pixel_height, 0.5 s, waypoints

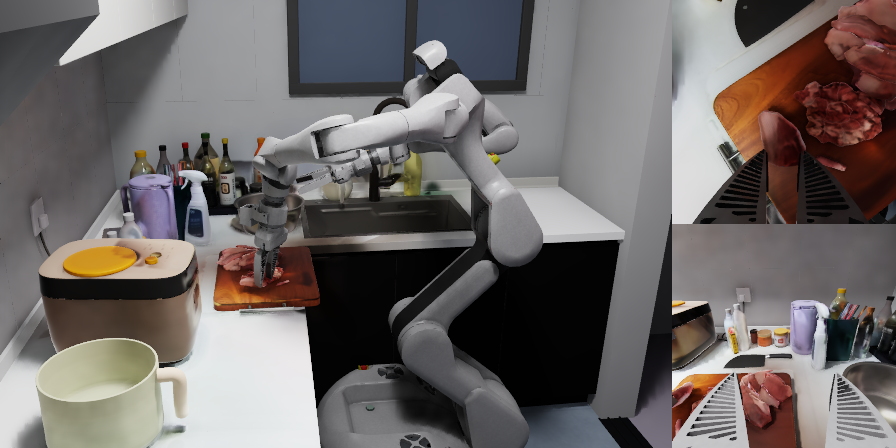R -116 611 2038, -93 35 -10, -10 2 99, 119. L -205 787 1704, -15 99 8, 48 0 88, 41. Base. Camera 855, 0 34 94, 100 0 0

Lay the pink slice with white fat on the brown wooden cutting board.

R300185244 L265284056500500500497 B500500500
